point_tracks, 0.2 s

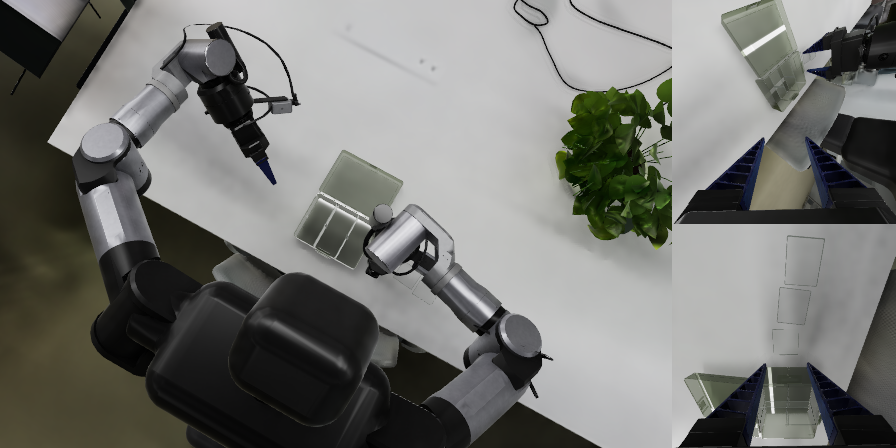R 102 64 1450, 1 17 99, -47 87 -14, 61. L -138 -104 1363, 43 71 56, 33 46 -83, 62. Camera 1491, -1 -17 -99
0: (385.4, 245.8, 1.331)
1: (390.3, 237.0, 1.455)
2: (373.7, 269.1, 1.444)
10: (240.4, 128.7, 1.295)
11: (274.8, 182.0, 1.329)
12: (265.2, 166.5, 1.397)

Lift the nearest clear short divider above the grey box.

0: (385.6, 246.0, 1.337)
1: (390.7, 237.1, 1.461)
2: (373.7, 269.5, 1.450)
10: (240.4, 128.8, 1.295)
11: (274.8, 182.1, 1.329)
12: (265.1, 166.5, 1.397)
